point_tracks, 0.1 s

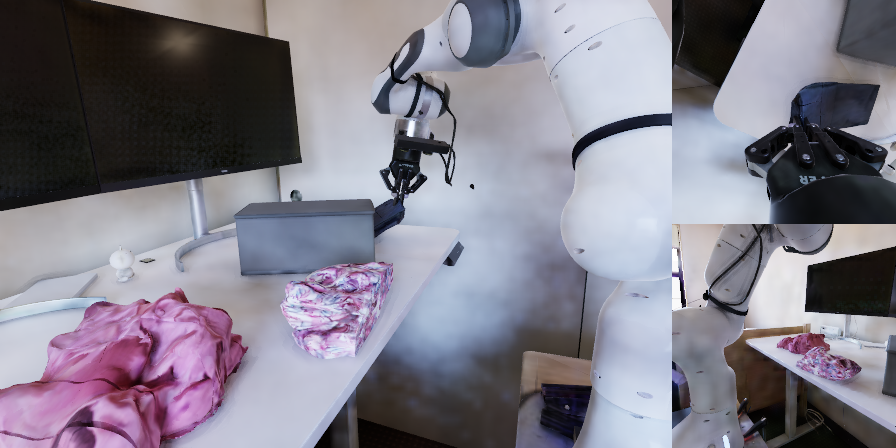R 170 -59 1093, -14 97 21, -98 -11 -15, 10. Camera 291, -4 -97 -23
0: (406.2, 158.4, 1.068)
1: (403.7, 203.1, 1.095)
2: (393.2, 201.8, 1.091)

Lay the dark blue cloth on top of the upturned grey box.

0: (405.6, 134.0, 1.040)
1: (398.3, 180.1, 1.066)
2: (391.0, 178.5, 1.063)
